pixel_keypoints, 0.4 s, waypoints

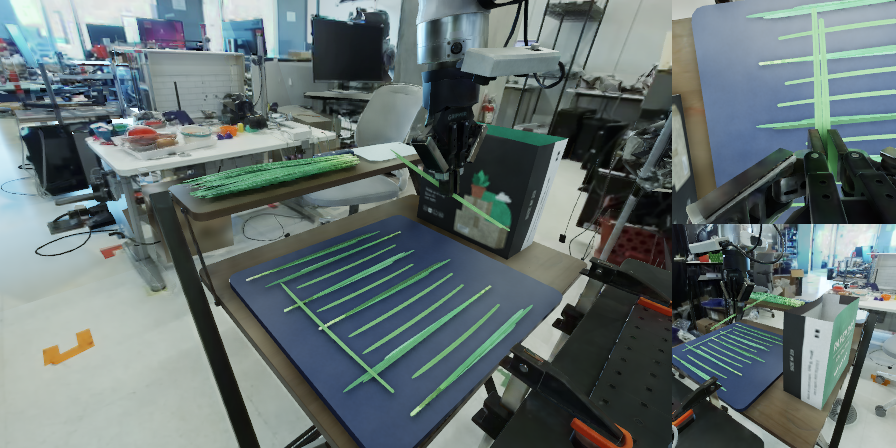R 171 -57 503, 11 93 36, -83 29 -48, 11. Camera 361, 4 -89 -46

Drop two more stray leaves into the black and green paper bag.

R692179507666310558658312570
